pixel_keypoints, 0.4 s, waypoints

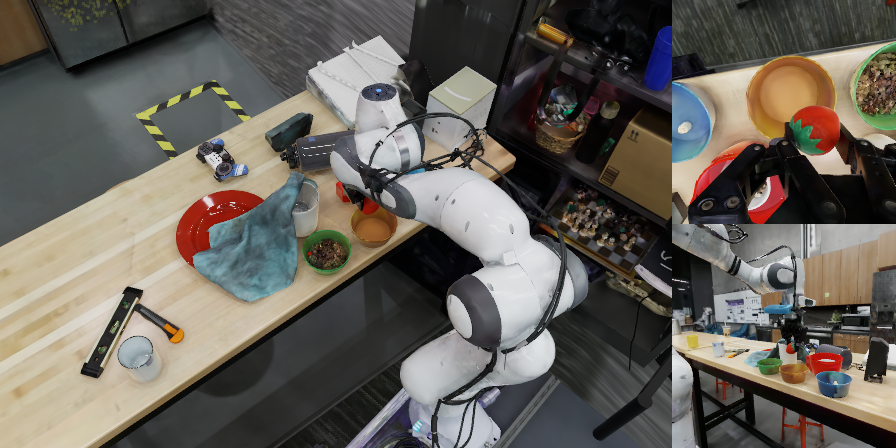R 79 -52 1395, -1 60 80, -89 36 -28, 43. Camera 1246, 0 -57 -82

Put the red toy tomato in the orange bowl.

R540453544542495538533500547
